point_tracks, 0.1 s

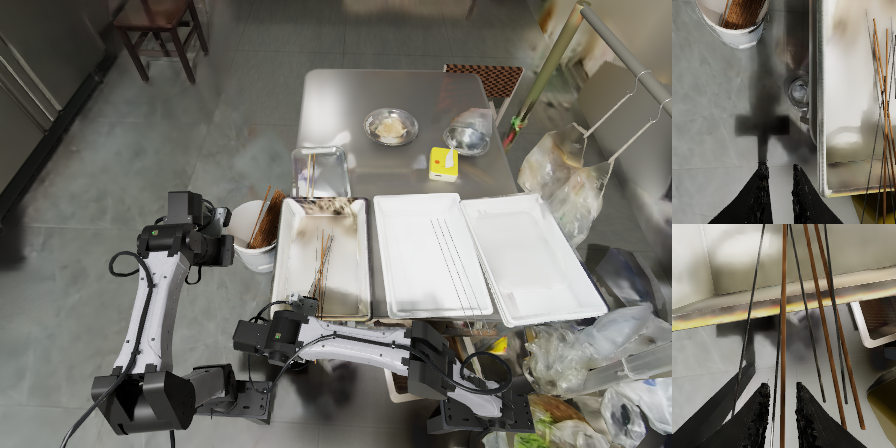R -83 269 843, 5 21 98, 98 17 -9, 19. L -255 70 834, 16 16 97, 99 -2 -16, 18. Camera 951, 0 -55 -84
0: (292.7, 343.0, 0.726)
1: (293.5, 335.2, 0.845)
2: (309.3, 338.4, 0.842)
10: (200.6, 248.9, 0.717)
11: (235.4, 253.7, 0.831)
12: (220.3, 253.9, 0.837)

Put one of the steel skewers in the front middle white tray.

0: (292.4, 344.6, 0.735)
1: (293.8, 336.6, 0.855)
2: (309.6, 339.7, 0.851)
10: (200.6, 248.9, 0.717)
11: (235.3, 253.7, 0.831)
12: (220.4, 253.9, 0.837)
